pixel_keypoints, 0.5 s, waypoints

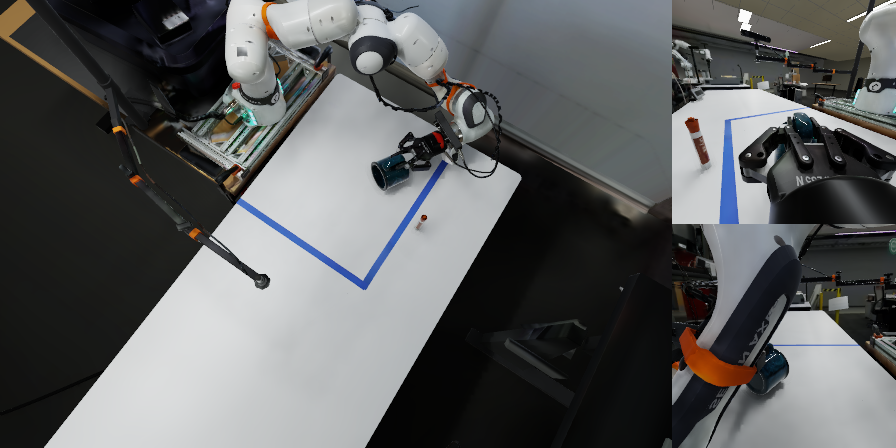R 192 -198 1305, -90 42 -14, -45 -86 25, 36. Camera 1310, 0 -29 -96

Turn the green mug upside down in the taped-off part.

R593384493560411500558403493
